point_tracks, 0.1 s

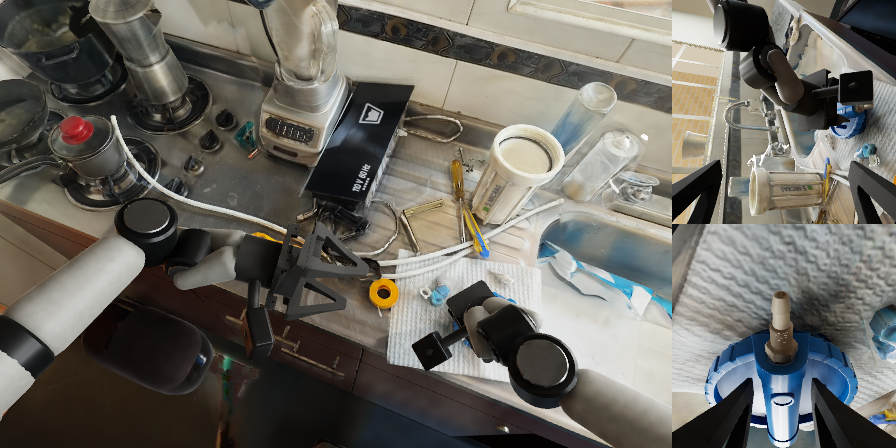R 233 166 656, 23 31 92, -46 -80 39, 37. L 14 76 490, 95 28 13, -28 61 74, 81. Camera 706, -1 -48 -88
0: (486.7, 318.4, 0.545)
1: (488.8, 341.2, 0.645)
2: (468.1, 310.1, 0.667)
10: (251.5, 259.6, 0.474)
11: (335.7, 305.0, 0.527)
12: (360.8, 264.0, 0.452)

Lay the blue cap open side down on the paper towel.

0: (487.5, 318.1, 0.539)
1: (489.5, 341.3, 0.639)
2: (468.5, 309.6, 0.661)
10: (251.8, 258.2, 0.472)
11: (336.2, 304.0, 0.526)
12: (361.6, 262.9, 0.450)
